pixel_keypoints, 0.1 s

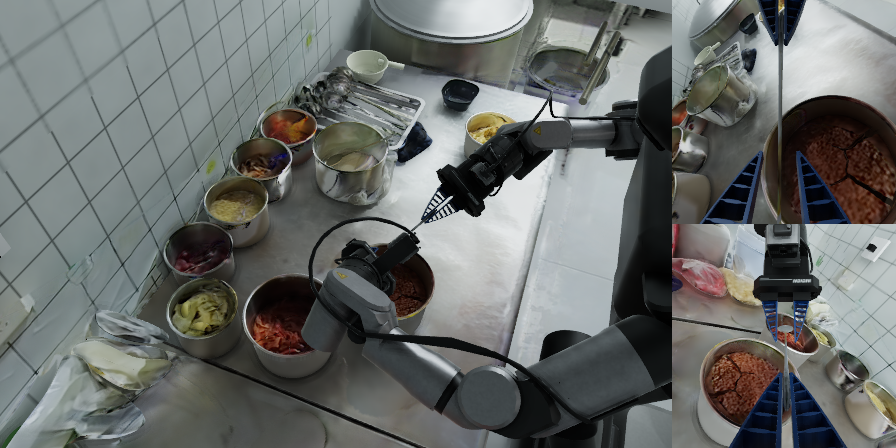R 188 -13 1146, -76 63 -18, -64 -77 2, 6. L 87 68 1118, 34 -25 91, 64 77 -2, 30. Camera 1109, 0 -64 -76

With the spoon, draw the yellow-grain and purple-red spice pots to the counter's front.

R633437500594496500588485500 L526581500552567500534535500
